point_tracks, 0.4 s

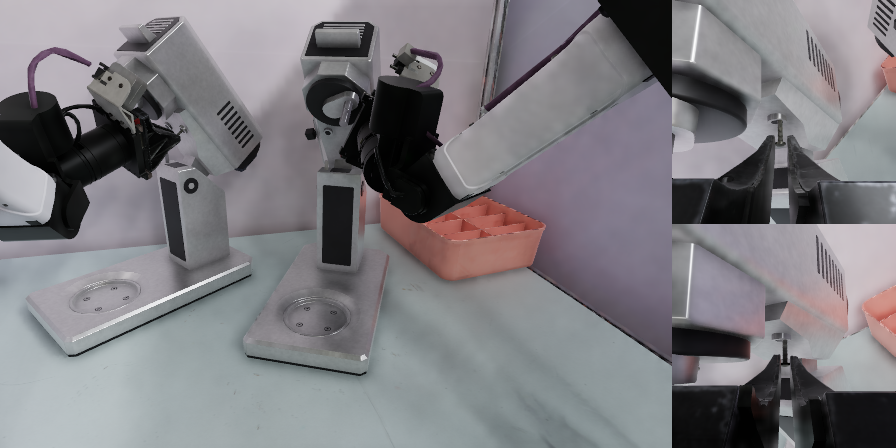R 38 -132 657, -3 -52 86, 90 35 24, 7. L -256 -138 654, 52 -57 64, 82 54 -19, 7. Camera 399, 2 -92 -38
0: (367.7, 170.0, 0.554)
1: (352.6, 135.0, 0.653)
2: (367.9, 141.8, 0.660)
10: (102.3, 172.7, 0.577)
11: (176.5, 138.6, 0.651)
12: (163.6, 130.0, 0.656)

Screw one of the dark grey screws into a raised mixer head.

0: (366.4, 165.1, 0.557)
1: (353.6, 131.9, 0.658)
2: (365.0, 137.1, 0.662)
10: (105.6, 167.7, 0.579)
11: (177.4, 133.6, 0.654)
12: (167.6, 127.3, 0.658)
